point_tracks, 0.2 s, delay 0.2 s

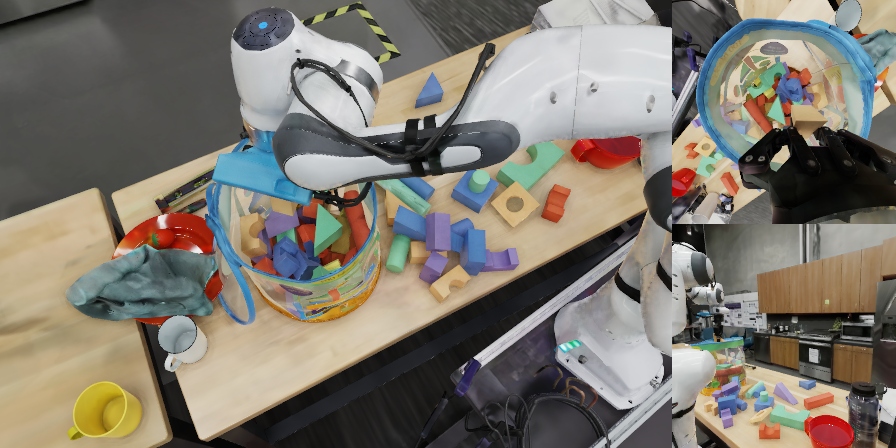R -83 -55 856, -1 47 88, -96 -26 13, 32. Camera 1030, 0 -45 -89
0: (280.2, 148.1, 0.750)
1: (301.2, 195.1, 0.853)
2: (272.0, 187.4, 0.859)

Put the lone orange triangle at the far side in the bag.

0: (293.9, 185.2, 0.852)
1: (304.0, 219.7, 0.958)
2: (294.0, 216.8, 0.961)
